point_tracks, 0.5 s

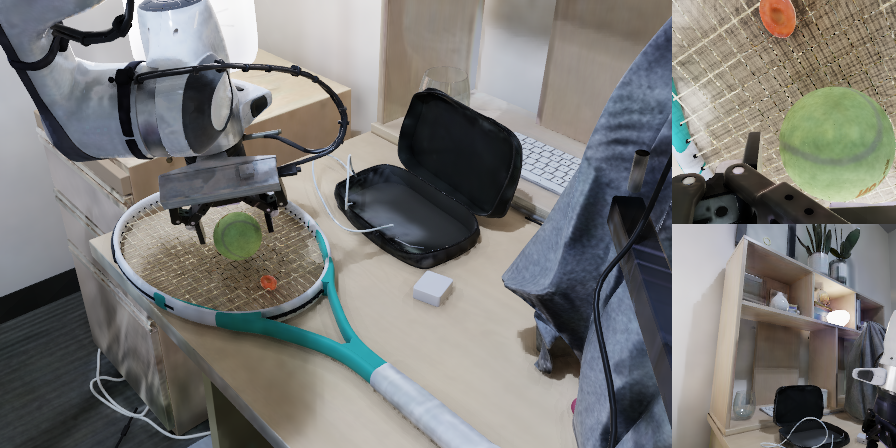R -134 15 979, 11 72 69, -98 17 -3, 88. Camera 604, 0 -83 -55
0: (218.1, 166.5, 0.896)
1: (276.8, 228.1, 0.980)
2: (198.0, 242.0, 0.977)

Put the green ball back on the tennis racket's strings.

0: (219.0, 125.2, 0.856)
1: (281.7, 191.1, 0.940)
2: (200.3, 208.0, 0.937)
